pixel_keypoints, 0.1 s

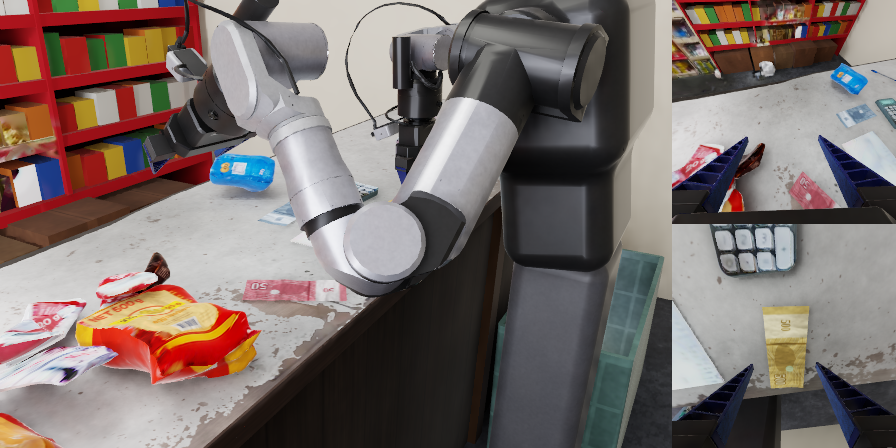R 178 -69 1280, -1 92 39, 65 -29 70, 91. L -220 -96 903, -53 30 79, 74 -29 61, 103. Camera 470, 1 -92 -39

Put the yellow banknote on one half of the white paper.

R590370499571463501599444497
